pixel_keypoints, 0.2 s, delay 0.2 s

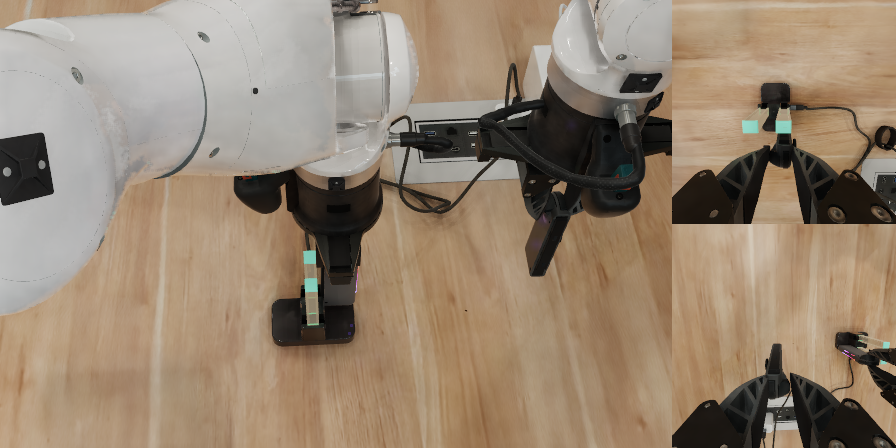R 178 -18 685, 1 53 85, -100 4 -2, 21. L 4 30 786, 0 54 84, -5 -84 53, 21. Camera 801, 0 -53 -85

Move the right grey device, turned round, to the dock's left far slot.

R752324500728466500703467500 L504446508504539500504567515
